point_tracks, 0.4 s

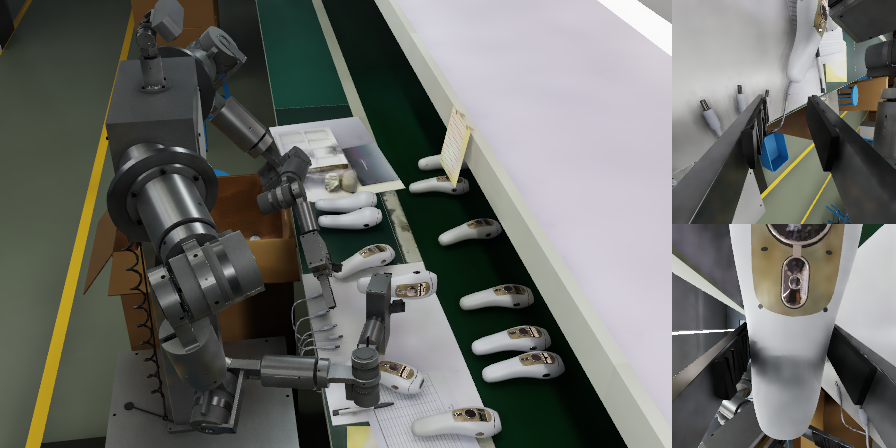R 124 153 1846, 21 -42 88, 1 90 43, 51. L -13 195 1889, 27 93 -23, -12 -21 -97, 29. Camera 1337, 0 -83 -56
0: (378.9, 313.0, 1.741)
1: (387.3, 274.2, 1.831)
2: (386.7, 299.5, 1.862)
10: (317.7, 256.8, 1.917)
11: (329.4, 301.5, 1.865)
12: (331.8, 303.6, 1.913)

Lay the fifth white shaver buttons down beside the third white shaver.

0: (378.9, 321.0, 1.752)
1: (386.6, 283.3, 1.839)
2: (386.6, 292.8, 1.856)
10: (356.5, 239.1, 1.980)
11: (368.4, 261.5, 1.867)
12: (368.6, 284.5, 1.930)
